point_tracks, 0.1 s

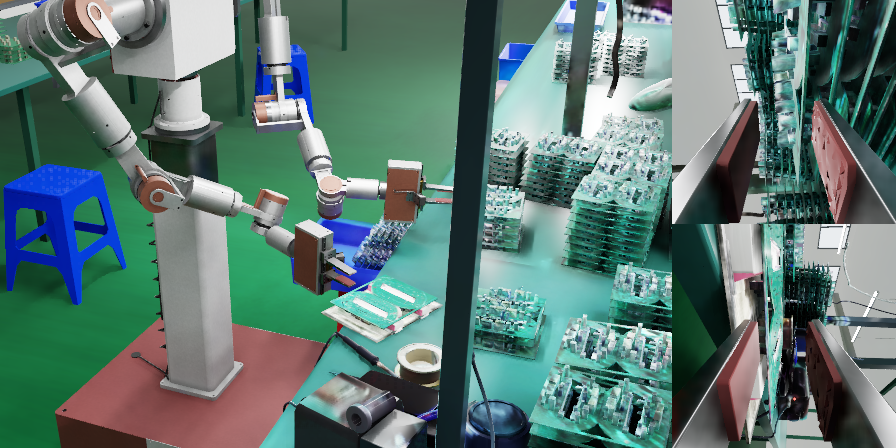R 28 118 1857, 70 35 -63, 4 -89 -45, 22. L 282 -72 2103, 100 7 -3, -6 90 44, 25. Base. Camera 918, 0 -91 -42
0: (311.9, 256.9, 1.933)
1: (348.0, 285.4, 1.867)
2: (349.0, 268.9, 1.848)
10: (400.4, 191.8, 2.106)
11: (447.1, 203.5, 2.113)
12: (449.1, 187.1, 2.093)
base: (0.000, 0.000, 0.000)

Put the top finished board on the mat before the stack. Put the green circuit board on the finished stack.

0: (313.3, 258.3, 1.930)
1: (349.5, 286.8, 1.864)
2: (350.5, 270.5, 1.845)
10: (401.7, 192.8, 2.107)
11: (448.4, 204.4, 2.113)
12: (450.4, 188.3, 2.094)
